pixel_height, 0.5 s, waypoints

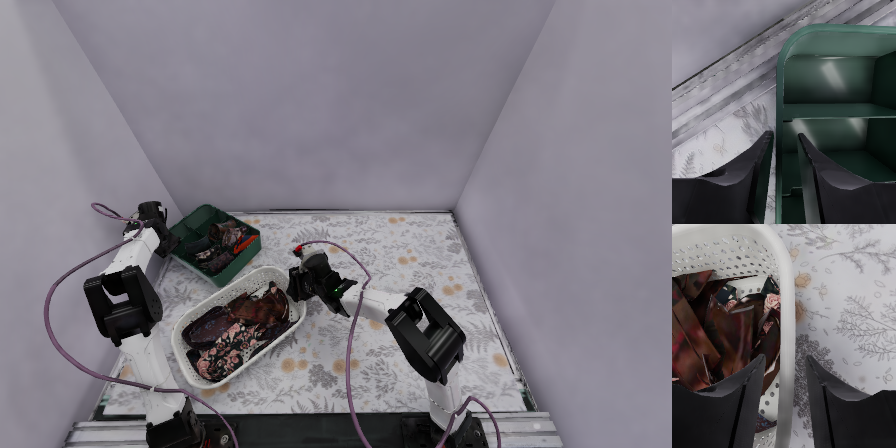R -130 779 427, -69 52 50, 71 35 61, 32. L -574 774 569, -48 78 41, 51 -12 85, 21. Camera 854, 0 74 67, 100 0 0

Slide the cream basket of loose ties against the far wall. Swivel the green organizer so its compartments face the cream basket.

R294289071500503498496 L170252071498500499499
